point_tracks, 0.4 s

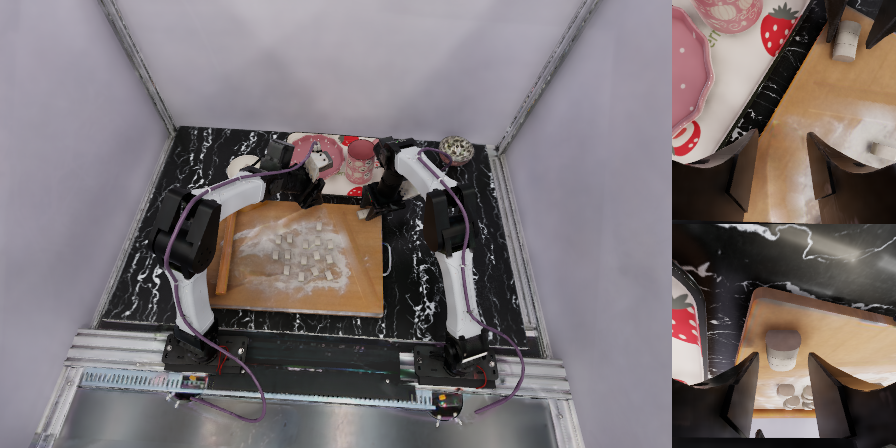R 96 -39 1061, -16 55 82, 28 82 -50, 45. L -54 -85 1017, 70 2 71, 45 77 -46, 45. Camera 934, 2 -51 -86
0: (378.3, 185.2, 0.963)
1: (364.6, 202.5, 1.077)
2: (371.6, 219.8, 1.045)
10: (283.4, 190.7, 0.931)
11: (322.0, 202.7, 1.002)
12: (312.4, 186.0, 1.032)

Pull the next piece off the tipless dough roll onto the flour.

10: (309.1, 199.1, 0.935)
11: (346.9, 213.5, 0.997)
12: (339.4, 195.8, 1.028)
